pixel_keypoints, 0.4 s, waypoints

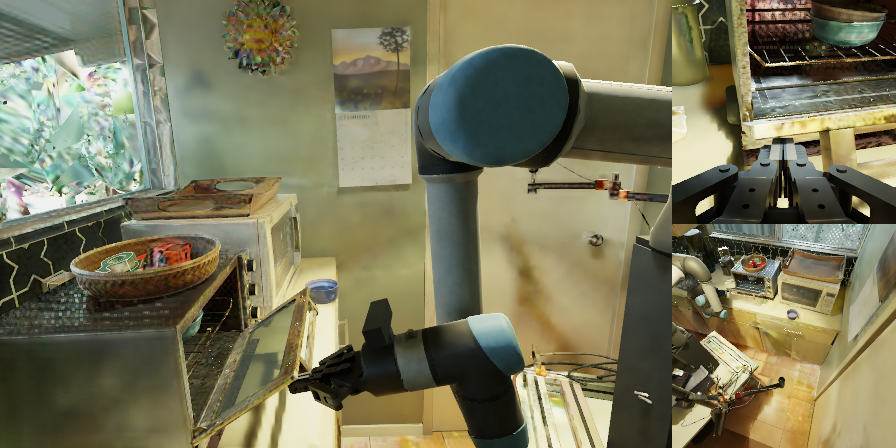R -51 235 559, -91 30 27, 22 -21 95, 1. Camera 496, -4 -98 -21

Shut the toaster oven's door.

R482645473404677478410668471
